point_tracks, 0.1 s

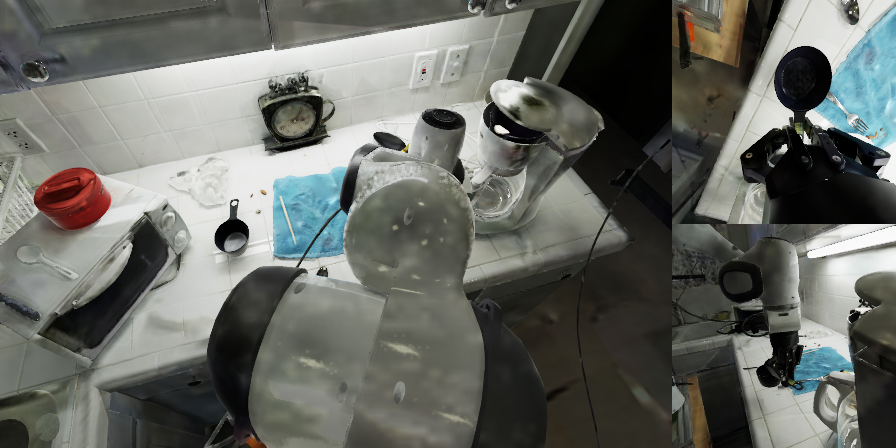R 175 24 859, 2 56 83, -71 -58 41, 20. Camera 817, -2 -56 -83
0: (418.5, 203.1, 0.759)
1: (416.6, 239.1, 0.850)
2: (403.4, 229.2, 0.867)

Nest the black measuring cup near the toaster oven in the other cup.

0: (377.9, 196.3, 0.760)
1: (377.4, 229.4, 0.857)
2: (370.4, 225.2, 0.864)
